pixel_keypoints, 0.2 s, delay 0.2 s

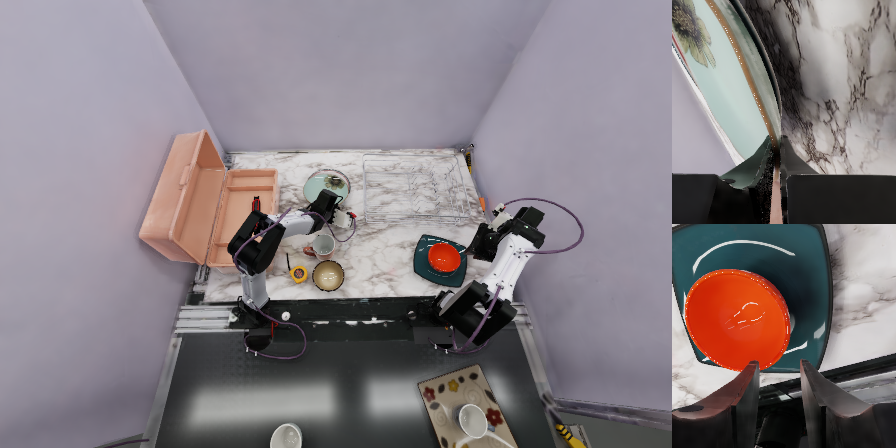R 447 93 868, -2 8 100, 91 42 -2, 28. L -59 -71 1076, 20 -24 95, -20 94 28, 6. Camera 950, 0 -49 -87

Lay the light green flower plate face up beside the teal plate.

R657544500627537500642548500 L475477465484468466485463468
